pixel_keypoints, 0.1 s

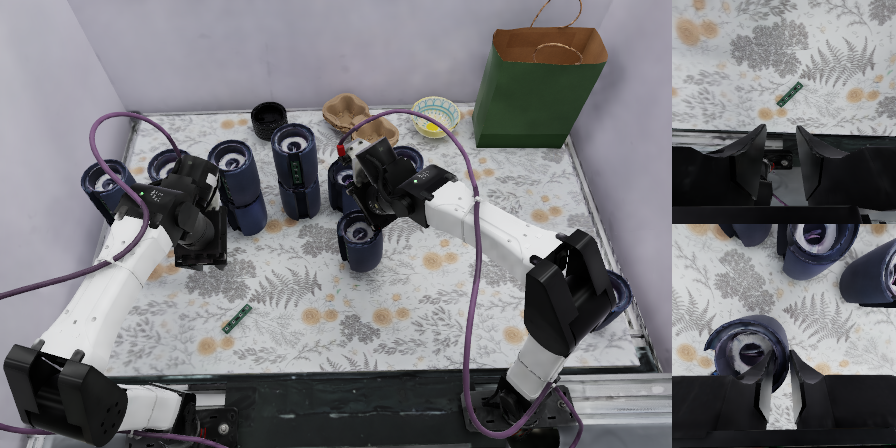R 70 -16 961, -30 0 95, 80 -55 25, 16. L -224 68 873, 0 21 98, 100 -5 1, 34. Camera 952, -3 -54 -84

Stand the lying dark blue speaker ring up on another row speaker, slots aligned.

R564451448526452450534443447 L356541500392555500359558500
